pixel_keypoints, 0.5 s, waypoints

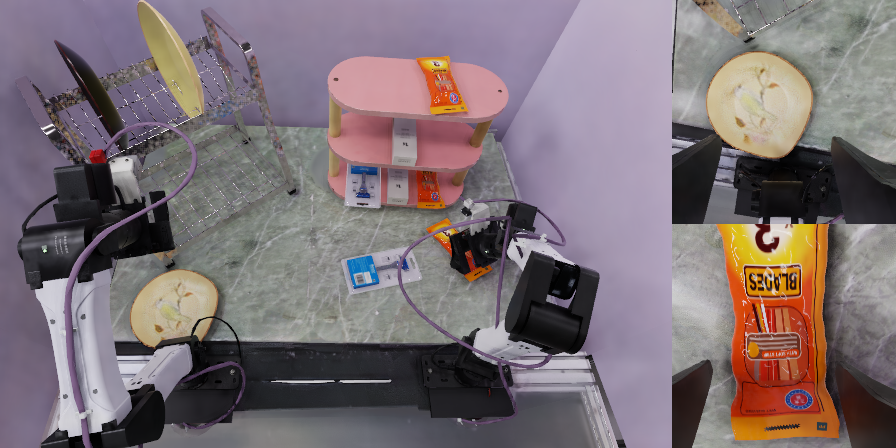R 343 84 1026, -32 0 95, 88 -37 30, 86. L -342 29 706, -13 -13 98, 98 -14 11, 77. Camera 941, 2 -52 -85

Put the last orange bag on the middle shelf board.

R677590493622566469655536473 L285544500342518501283531500
